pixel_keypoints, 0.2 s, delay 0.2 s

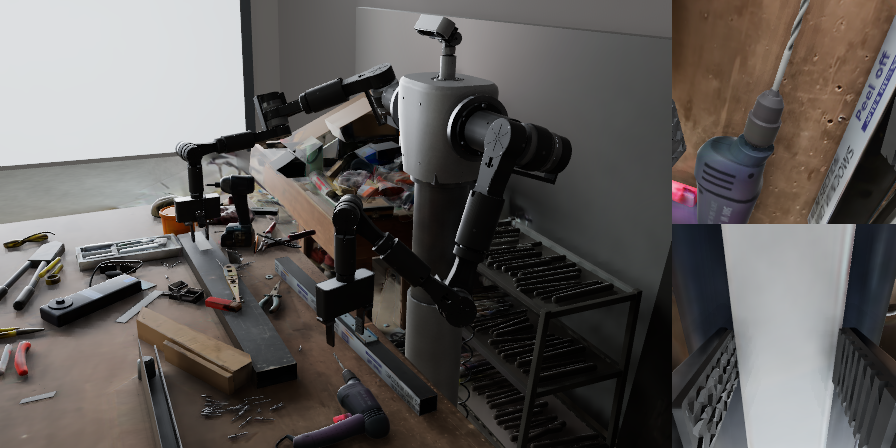R -454 44 2245, 0 94 34, -92 14 -38, 40. L 22 254 1550, 0 94 35, 78 -22 59, 80. Camera 893, 0 -94 -34

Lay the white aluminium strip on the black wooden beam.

R363475502368524499362525505 L509593500525655499494673501
